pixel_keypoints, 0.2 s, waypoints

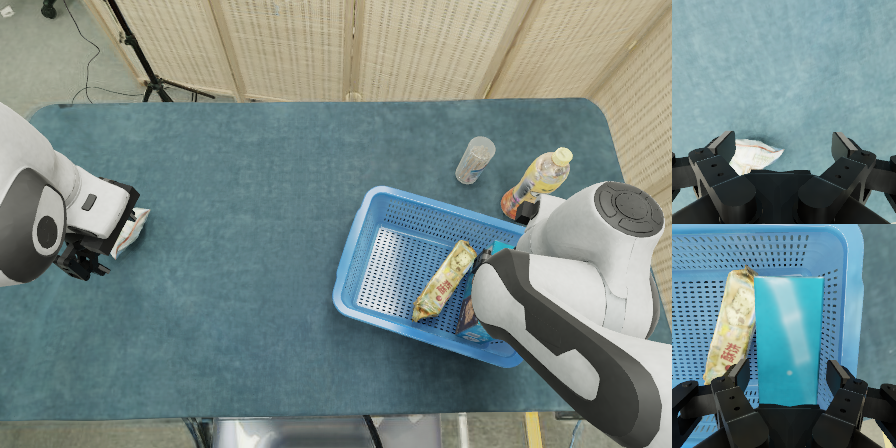R 290 105 735, -2 37 93, 94 32 -10, 68. L -353 30 680, -2 38 92, -27 89 -37, 85. Camera 860, 2 -38 -93

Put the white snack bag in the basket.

R719558410654576425711604423 L236461578259546570292467563
